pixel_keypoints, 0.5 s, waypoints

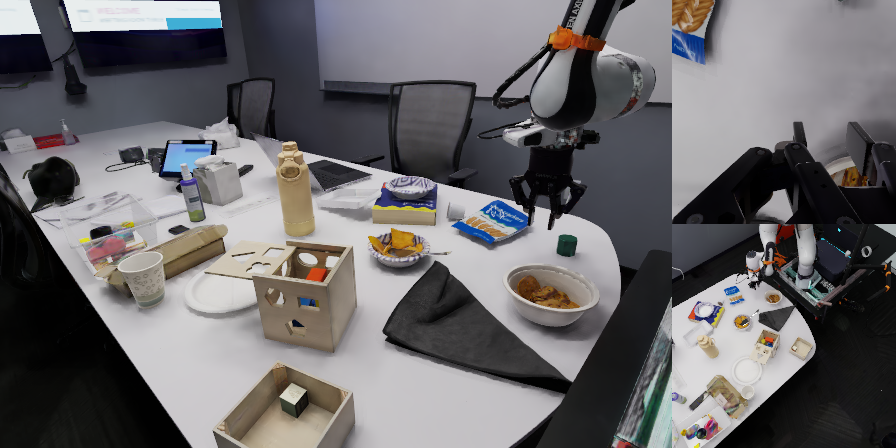R 425 -5 787, 10 89 44, 73 23 -64, 35. Camera 483, -8 -90 -42

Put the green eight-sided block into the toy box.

R738415588714487583744496579
